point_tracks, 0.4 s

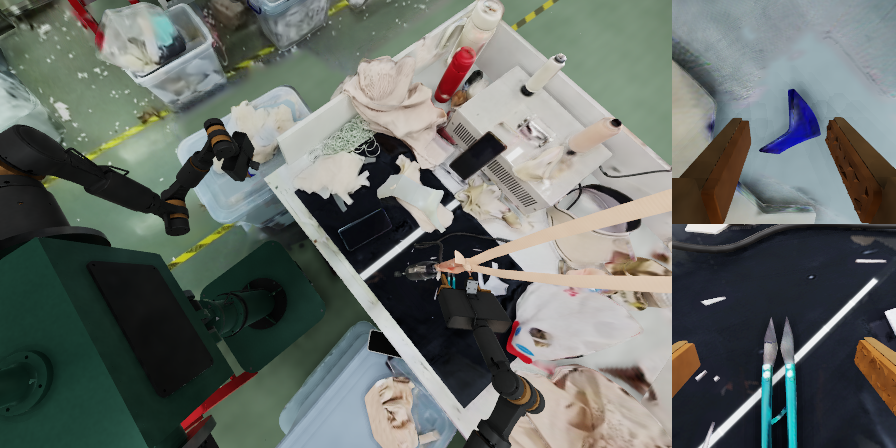R 352 162 715, 7 -53 85, 100 9 -2, 72. L -330 -205 948, 1 22 98, -22 95 -21, 34. Camera 1228, 0 -22 -98
0: (474.3, 314.9, 0.614)
1: (441.6, 278.5, 0.716)
2: (473.7, 281.7, 0.714)
10: (237.4, 155.2, 0.831)
11: (247.8, 176.9, 0.943)
12: (251.9, 164.2, 0.954)

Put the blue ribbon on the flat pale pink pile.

0: (474.3, 314.9, 0.614)
1: (441.7, 278.5, 0.716)
2: (473.6, 281.7, 0.714)
10: (239.8, 157.4, 0.842)
11: (249.7, 178.7, 0.953)
12: (253.8, 165.9, 0.965)
